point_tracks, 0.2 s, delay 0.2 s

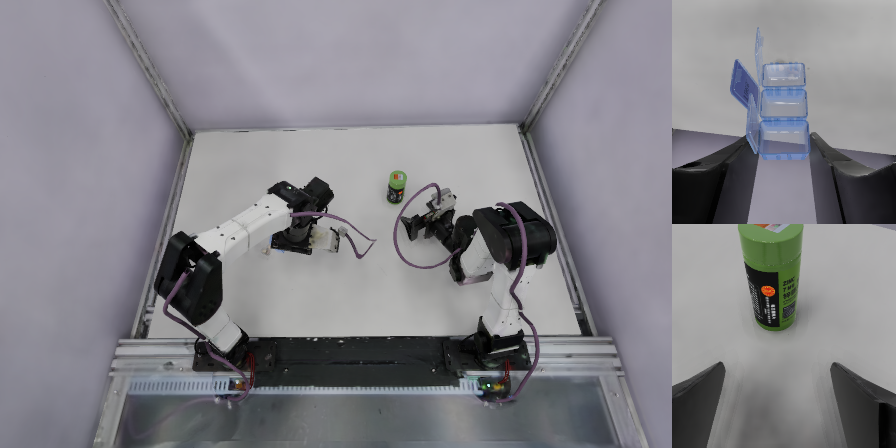R 230 -36 1057, -50 -67 55, 86 -46 22, 86. L -146 38 949, -17 31 94, -12 94 -33, 39. Camera 955, -4 -50 -87
0: (444.5, 240.3, 0.991)
1: (401.3, 219.9, 1.045)
2: (431.4, 203.0, 1.069)
10: (280.5, 224.1, 0.837)
11: (277.3, 249.7, 0.940)
12: (281.2, 227.9, 0.959)

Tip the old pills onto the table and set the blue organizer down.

0: (444.5, 240.3, 0.991)
1: (401.3, 220.0, 1.045)
2: (431.4, 202.9, 1.069)
10: (285.4, 222.7, 0.838)
11: (302.3, 241.1, 0.946)
12: (302.4, 233.6, 0.952)
